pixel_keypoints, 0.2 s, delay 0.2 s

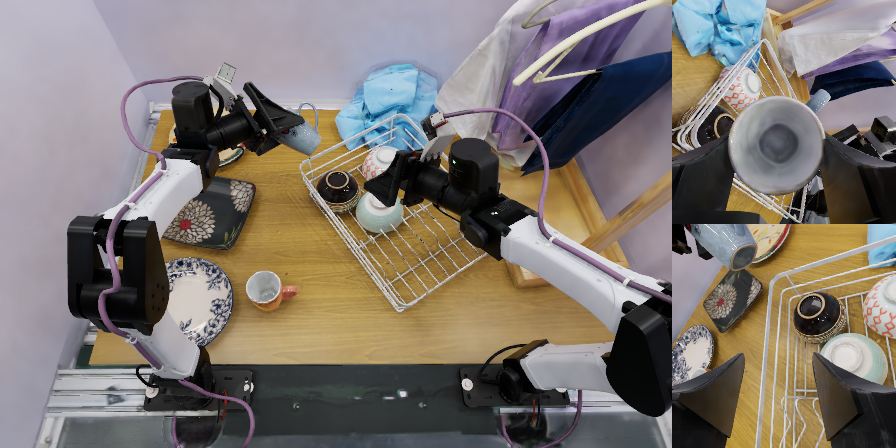R 88 -84 775, -68 -44 58, 72 -24 66, 62. L -92 -194 805, 74 -46 49, 43 -25 -87, 69. Camera 853, 0 -49 -87

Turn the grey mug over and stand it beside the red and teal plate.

R592472549539460598568439561 L389361534446341573434347520
